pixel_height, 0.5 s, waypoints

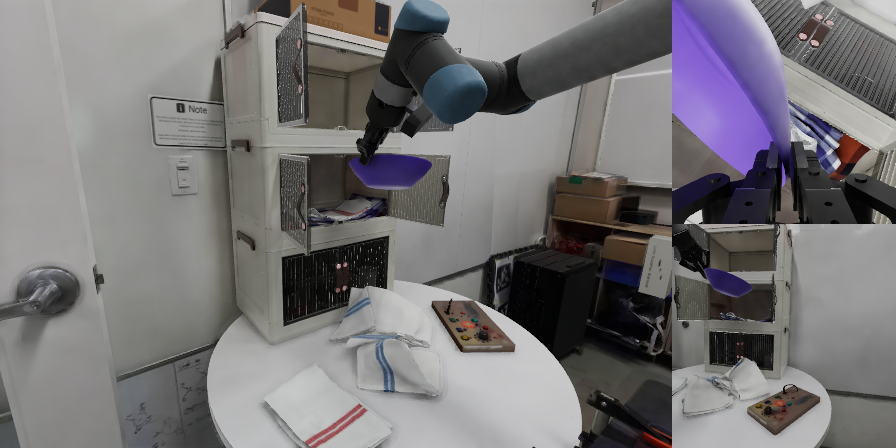R 68 22 735, -22 74 64, -56 45 -70, 5. Camera 538, 0 23 97, 100 -1 0

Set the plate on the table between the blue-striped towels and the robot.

R382255293479565492495
